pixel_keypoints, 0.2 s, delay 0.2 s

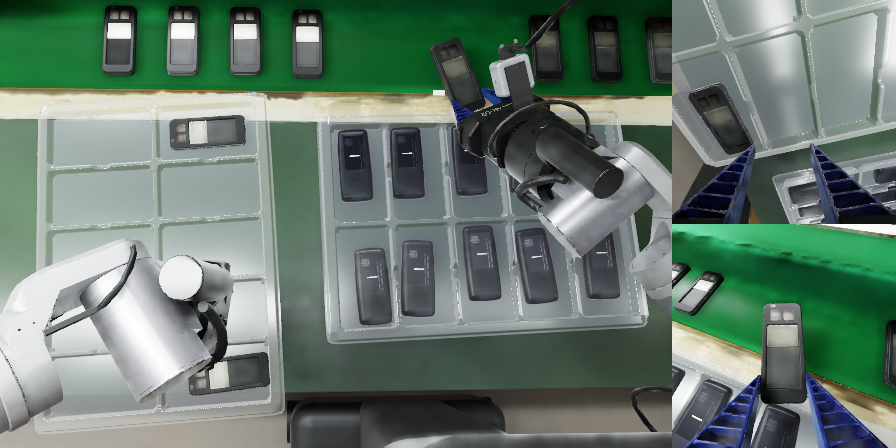R 191 -180 858, -35 -58 73, 91 -38 14, 46. L -143 114 763, 1 13 99, 14 -98 13, 57. Camera 862, 6 -19 -98

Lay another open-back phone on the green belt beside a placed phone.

R691336513633288520668277516 L348704509377651508373737507
